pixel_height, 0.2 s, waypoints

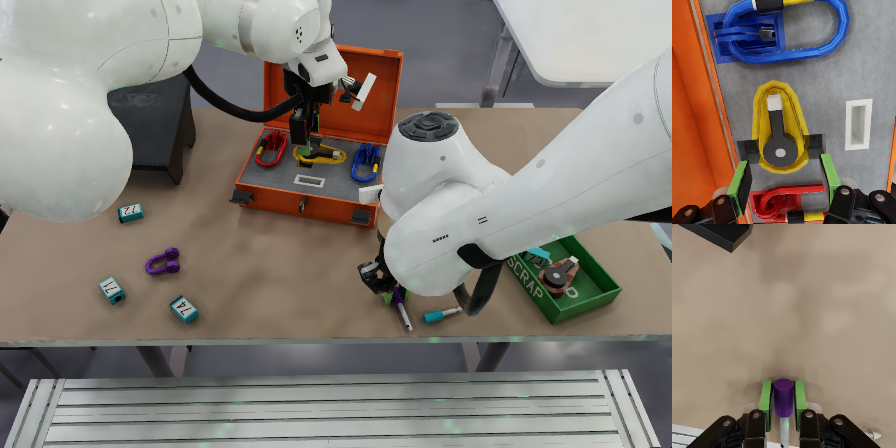R 109 700 468, -1 100 0, 96 1 27, 17. L -42 620 759, 2 100 0, -21 0 -98, 60. Camera 713, 1 75 66, 100 -2 0

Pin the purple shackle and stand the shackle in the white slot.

R396294013500500500483 L293144102500500500501
